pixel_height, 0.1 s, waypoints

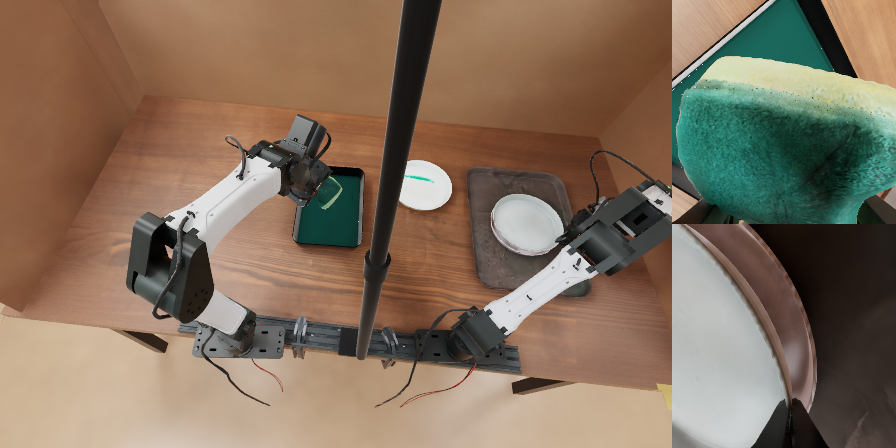R 611 812 448, -31 92 22, 71 38 -59, 2. L -35 672 514, 20 85 48, 58 -50 64, 49. Camera 870, 2 86 52, 100 -2 0

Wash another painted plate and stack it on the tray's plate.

R559242045503500502498 L314184198500500501496
